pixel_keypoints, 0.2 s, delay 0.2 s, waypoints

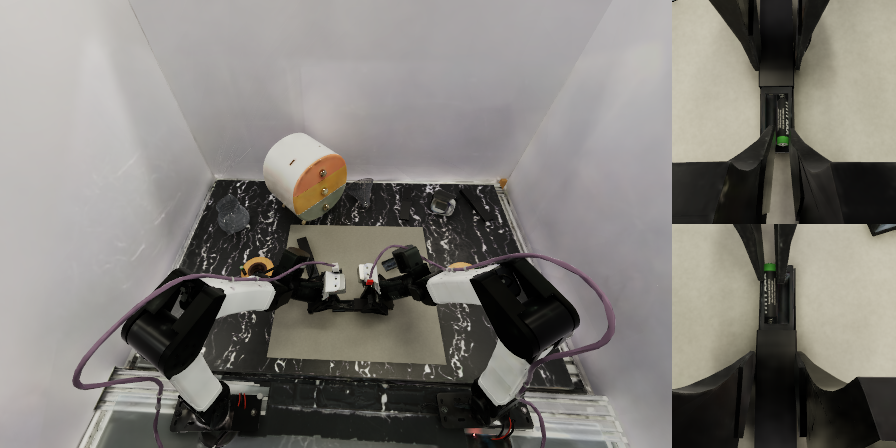R 77 224 832, -85 34 40, -1 -78 62, 34. L 4 222 817, 87 30 40, 1 79 -61, 10. Camera 817, -3 -62 -78

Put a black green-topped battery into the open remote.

R566602500527626506526607494 L462604499501628496501607505
